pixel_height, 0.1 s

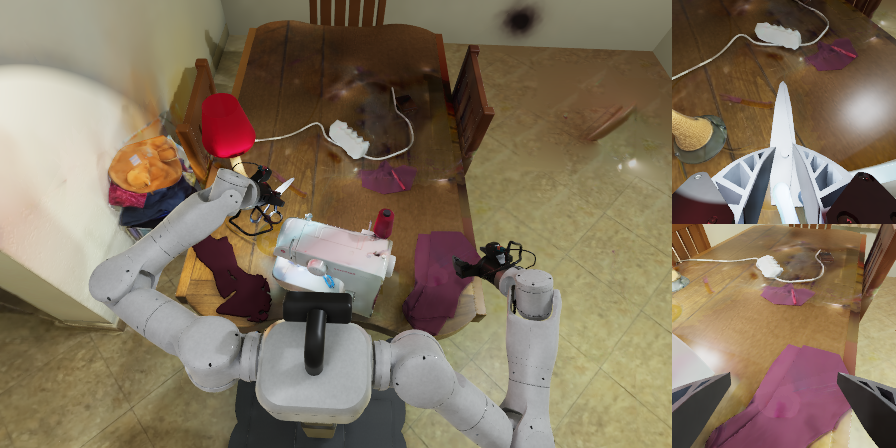R 413 1005 519, -27 61 74, 94 2 34, 89. L -159 974 705, 31 78 55, 87 -1 -49, 24. Camera 1272, 2 85 53, 100 -3 0

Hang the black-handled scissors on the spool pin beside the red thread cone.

L279191310500500501476
